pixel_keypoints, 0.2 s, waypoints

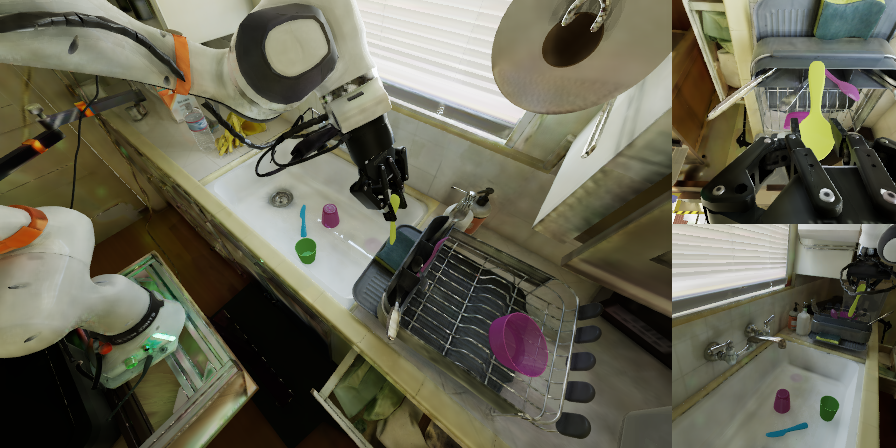R 106 -27 439, 42 78 47, 62 -62 48, 35. Camera 837, 0 -59 -81

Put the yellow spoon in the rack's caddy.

R550393480569491503575480466
